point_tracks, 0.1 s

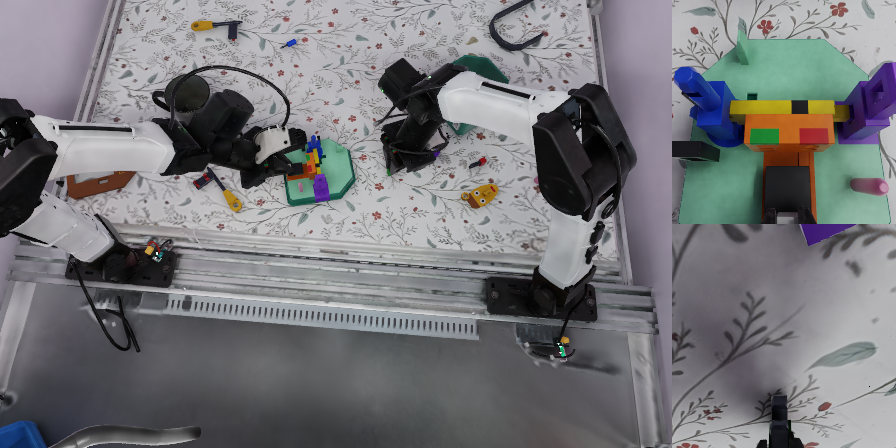R 117 -115 908, -22 41 88, 46 84 -27, 10. L -99 -113 877, 67 11 73, 17 94 -30, 10. Camera 854, 1 -31 -95
0: (416.1, 132.5, 0.802)
1: (389.9, 161.5, 0.912)
2: (397.2, 173.5, 0.903)
10: (234.5, 153.0, 0.789)
11: (286.8, 173.7, 0.873)
12: (284.7, 160.0, 0.881)

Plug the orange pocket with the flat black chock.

0: (416.1, 132.1, 0.804)
1: (392.1, 163.0, 0.913)
2: (397.0, 170.9, 0.907)
10: (234.6, 154.3, 0.794)
11: (286.2, 172.5, 0.879)
12: (284.8, 163.4, 0.885)
